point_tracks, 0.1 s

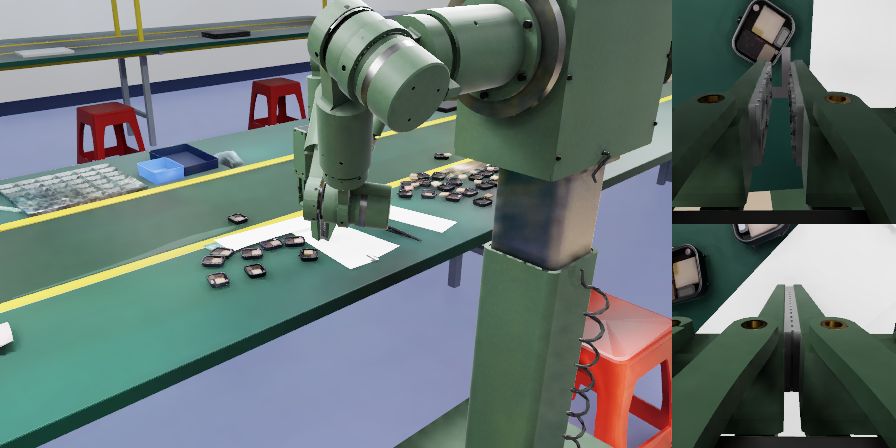R -20 19 1390, -40 91 13, 9 -10 99, 0. L -32 13 1286, 0 92 40, 81 -23 54, 10. Camera 584, 0 -92 -39
0: (349.1, 182.3, 1.375)
1: (326.2, 233.3, 1.380)
2: (327.2, 232.3, 1.400)
10: (319.5, 173.9, 1.238)
11: (326.0, 228.7, 1.294)
12: (313.9, 232.3, 1.277)

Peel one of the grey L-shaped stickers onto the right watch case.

0: (349.1, 182.3, 1.374)
1: (326.2, 233.3, 1.380)
2: (327.2, 232.2, 1.400)
10: (316.4, 179.0, 1.244)
11: (322.4, 233.7, 1.298)
12: (311.6, 236.9, 1.284)
